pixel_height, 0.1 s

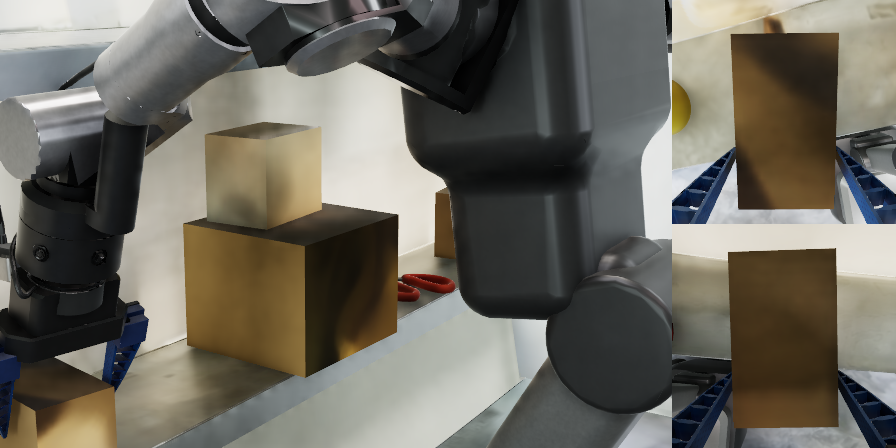R 288 375 1706, -27 95 14, 46 0 89, 101. L -255 389 909, -21 95 22, 71 -1 71, 101. Camera 466, 0 23 97, 100 0 0

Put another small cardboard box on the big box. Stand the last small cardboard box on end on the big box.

R511206090500500500494 L057408075499501501494
